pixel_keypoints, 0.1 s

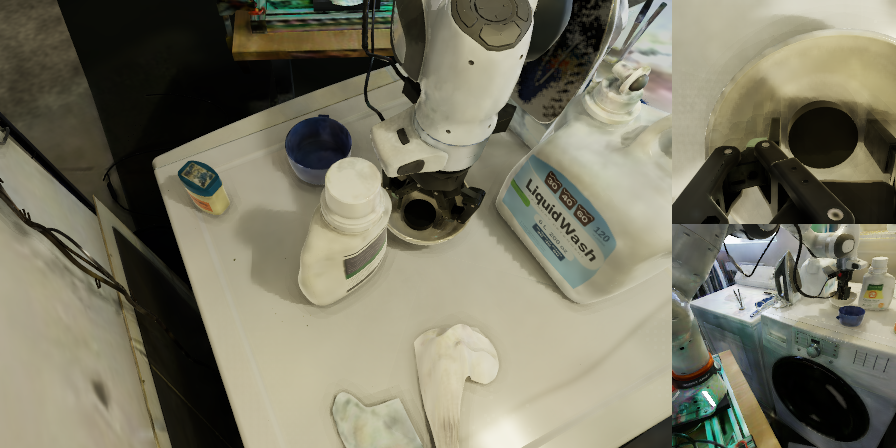R 131 -19 659, 1 46 89, 87 43 -23, 61. Camera 595, -1 -46 -89

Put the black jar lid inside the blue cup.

R600413500562466499607496501
